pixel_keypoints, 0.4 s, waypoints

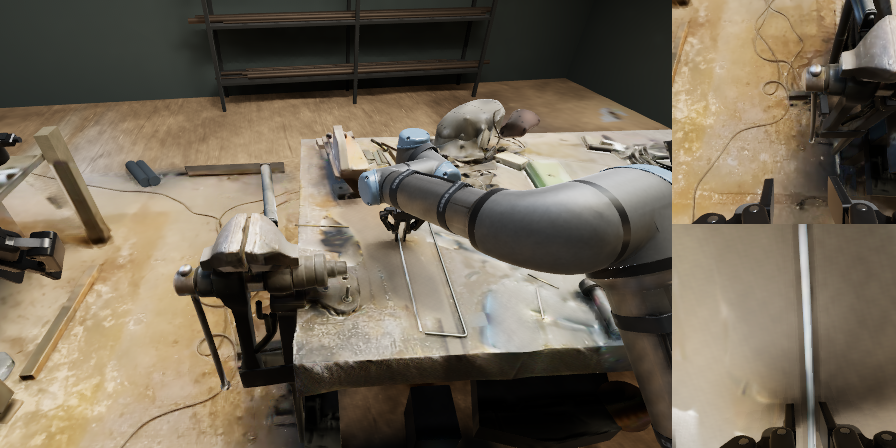R 187 37 1078, 0 78 62, -100 -1 1, 20. L -366 57 450, -9 38 92, 99 -7 13, 40. Camera 712, 0 -78 -62

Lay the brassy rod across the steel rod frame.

R571469497571519498561519498 L128519500230567501172573500
